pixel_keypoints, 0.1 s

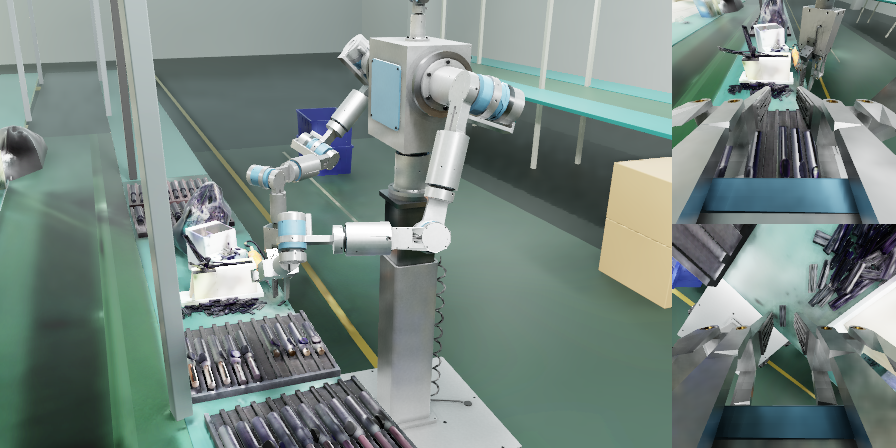R -165 209 2012, 0 94 34, -90 -15 41, 29. L -182 138 1742, -26 19 95, 95 -11 28, 35. Base. Camera 920, 0 -94 -34

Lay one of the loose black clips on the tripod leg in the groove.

R444550501451606502441602500 L438570500443577501419581499 B500500500
